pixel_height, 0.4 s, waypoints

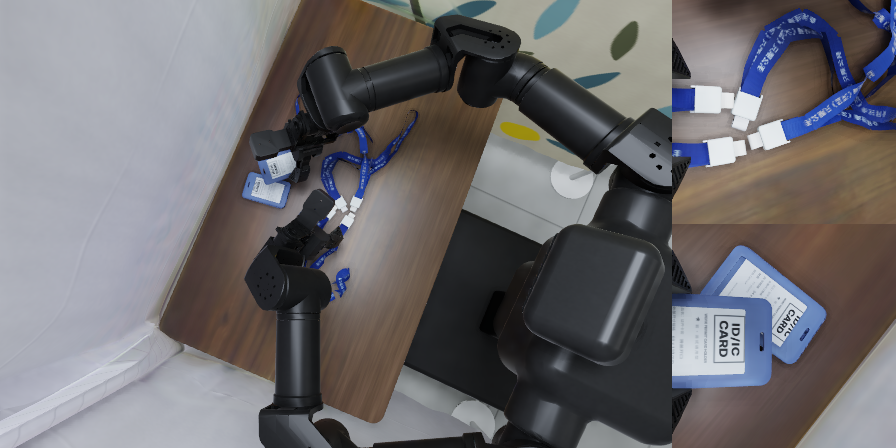R -115 1038 259, -30 95 -10, -34 0 94, 66. L -29 1031 109, 25 92 29, 77 0 -64, 55. Camera 1110, 0 99 10, 100 0 0

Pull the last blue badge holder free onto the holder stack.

R281165069500517501489 L308228089498503501522
